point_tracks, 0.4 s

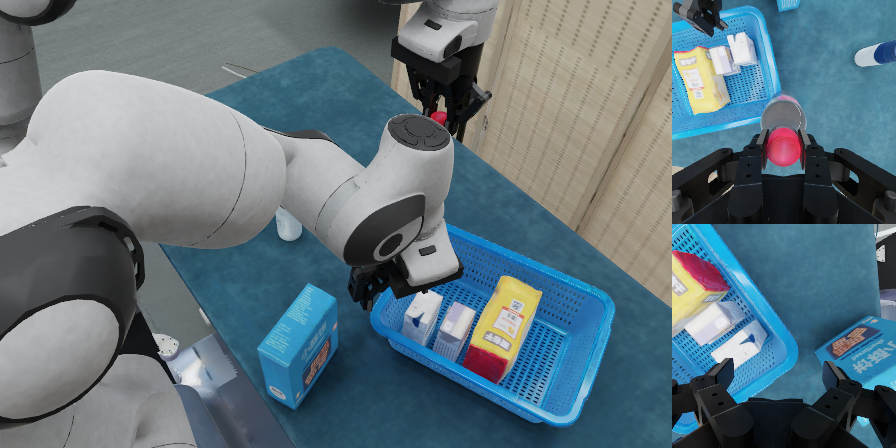R 90 108 880, 0 64 77, -94 27 -23, 85. L 156 -154 875, -1 64 77, -73 -53 43, 27. Camera 947, 0 -64 -77
0: (402.5, 247.8, 0.787)
1: (426.8, 285.5, 0.892)
2: (363.3, 306.5, 0.868)
10: (452.7, 52.2, 0.782)
11: (427.3, 114.4, 0.885)
12: (452.7, 128.7, 0.864)

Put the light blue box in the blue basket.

0: (375.5, 252.6, 0.784)
1: (406.0, 298.8, 0.879)
2: (336.4, 302.0, 0.875)
10: (471.8, 72.3, 0.750)
11: (450.8, 138.7, 0.846)
12: (461.9, 145.4, 0.838)
